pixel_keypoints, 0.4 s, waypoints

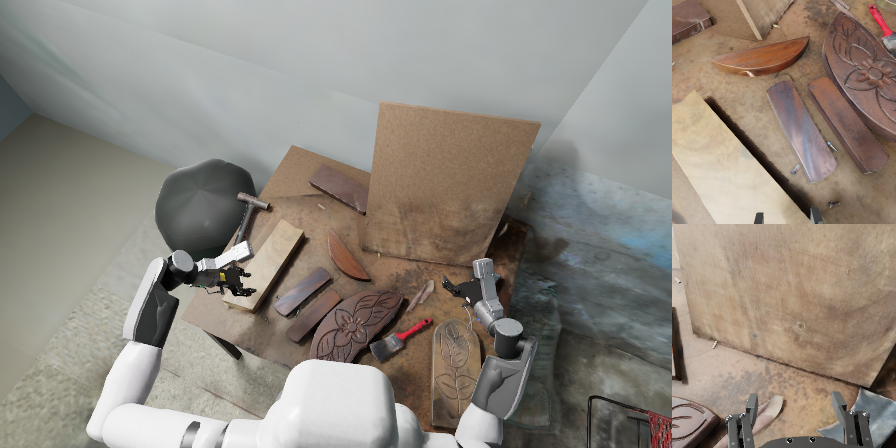R 356 156 1147, -17 -41 89, 98 -16 11, 70. L -257 173 1167, 50 24 83, 34 83 -45, 45. Camera 1260, 2 -49 -87

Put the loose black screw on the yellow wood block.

L392579513416612511418587507
